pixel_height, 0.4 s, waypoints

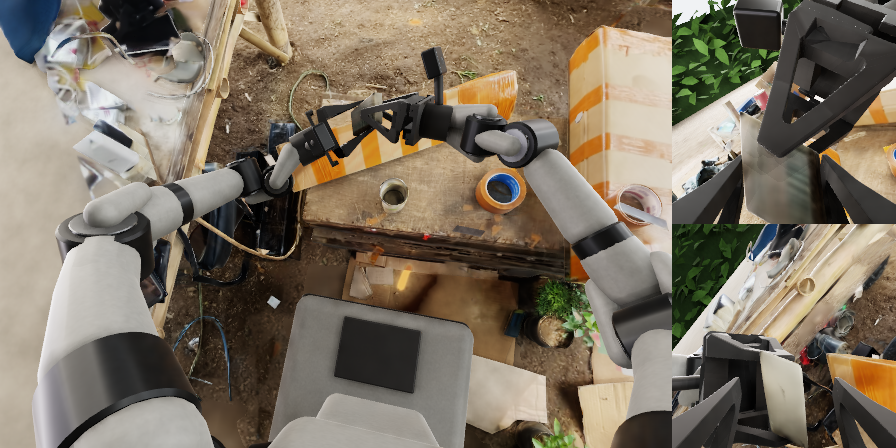R 11 574 349, -91 20 35, 39 70 61, 57. L -6 580 342, 90 -8 42, 41 46 -79, 45. Camera 919, -9 96 25, 100 10 0

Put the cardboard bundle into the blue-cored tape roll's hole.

R373111345500500500498 L364117339500500500457
